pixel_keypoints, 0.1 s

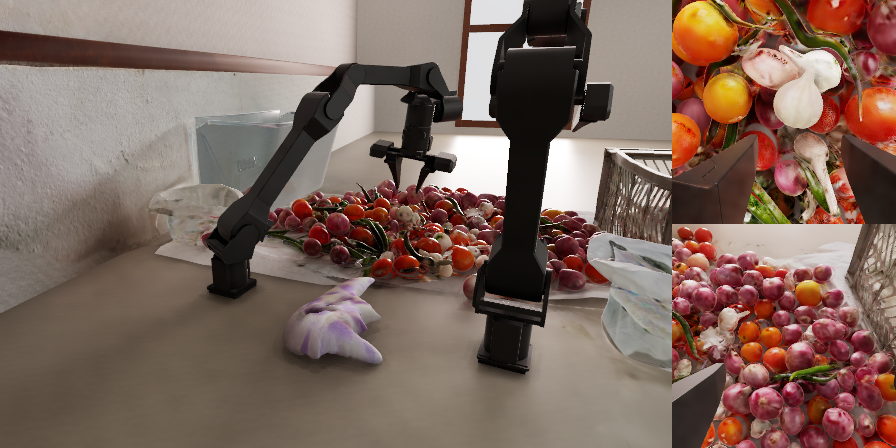R 388 -181 819, 36 40 84, 89 13 -44, 86. L 165 -87 1020, -8 89 45, 91 25 -33, 43. Camera 354, 0 -95 -30

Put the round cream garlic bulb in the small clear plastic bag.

R712289500678353500741355500 L580370501586451500557441503
